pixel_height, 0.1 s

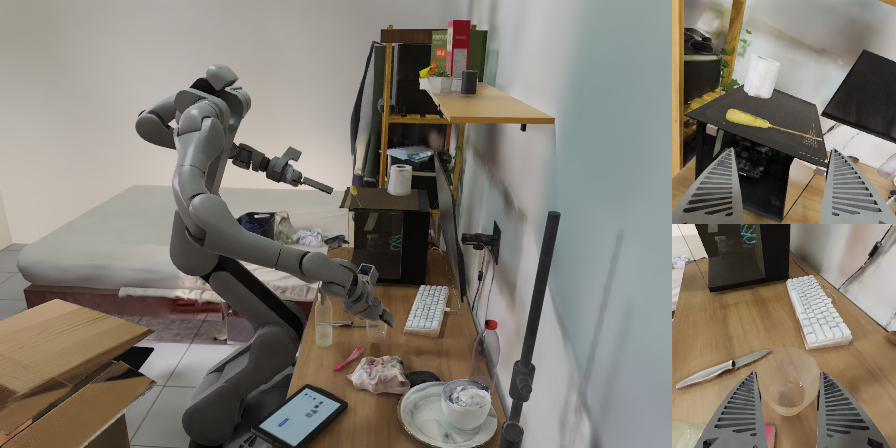R 119 776 1313, 33 71 62, 89 -1 -46, 83. L -22 535 1818, 93 37 -9, 4 -33 -94, 119. Camera 862, 0 34 94, 100 0 0

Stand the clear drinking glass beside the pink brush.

R376322075500500501495
